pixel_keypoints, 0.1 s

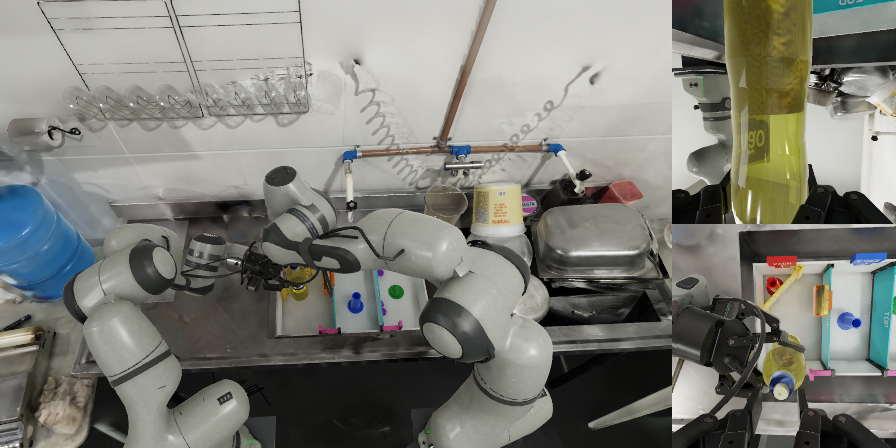R -123 100 1144, 0 58 82, 100 -4 3, 36. L -111 159 1226, 96 24 -17, 29 -79 54, 59. Camera 1250, 0 -56 -83

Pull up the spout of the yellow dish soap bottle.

R453520504447554504469552504 L428563500466569491461585509
